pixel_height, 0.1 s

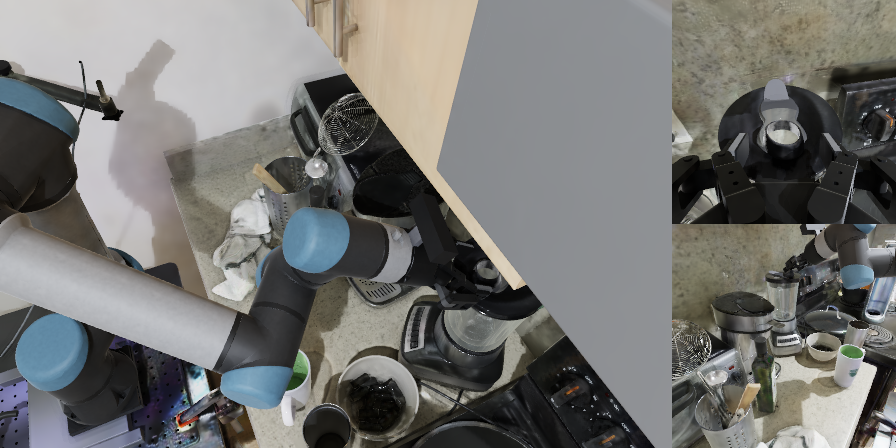R 204 614 361, 83 54 17, 20 0 -98, 64. Camera 997, 0 81 59, 100 0 0

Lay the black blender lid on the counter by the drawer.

R482269381500500500499
